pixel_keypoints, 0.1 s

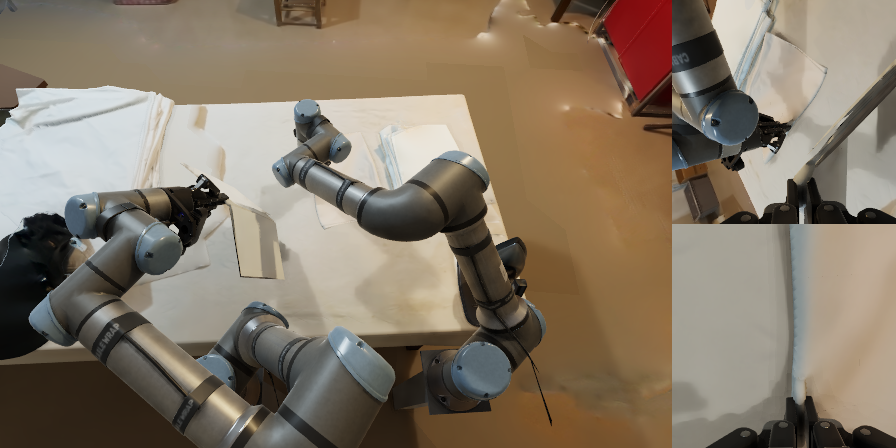R -82 -167 1298, 0 47 88, 99 -15 8, 9. L -270 -59 877, 47 -15 87, -45 80 38, 9. Camera 1096, 1 -47 -88

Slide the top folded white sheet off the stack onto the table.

R471400508471433507476431507 L343468501384467497387457501
